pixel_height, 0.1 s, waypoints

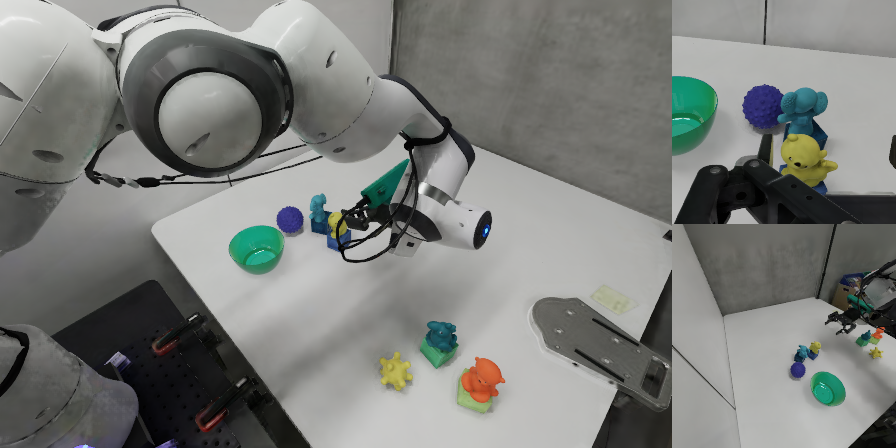R 39 527 645, -59 39 70, 73 -10 67, 85. Camera 737, -1 68 73, 100 2 0

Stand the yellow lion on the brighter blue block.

R355205206499499499501
